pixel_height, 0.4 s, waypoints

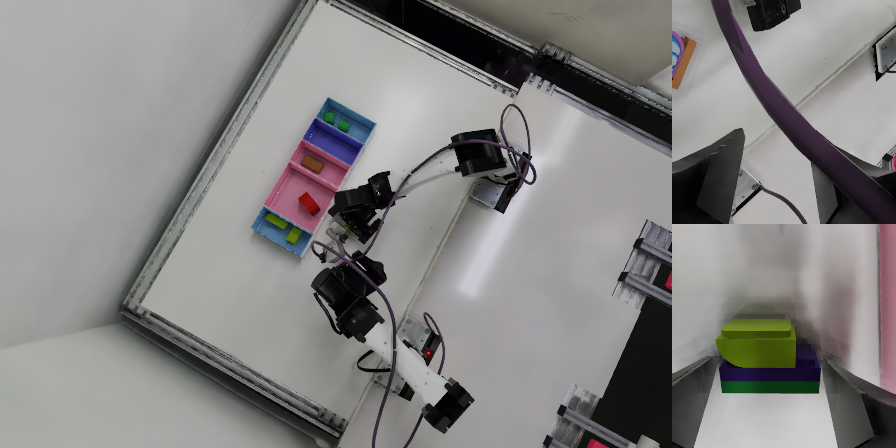R 60 1317 164, -31 87 -39, -75 3 66, 86. L 88 1135 18, 20 77 61, 69 -55 47, 53. Camera 1336, 0 99 12, 100 0 0

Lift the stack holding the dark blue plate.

R354221023499501502500 L370270201500500500499
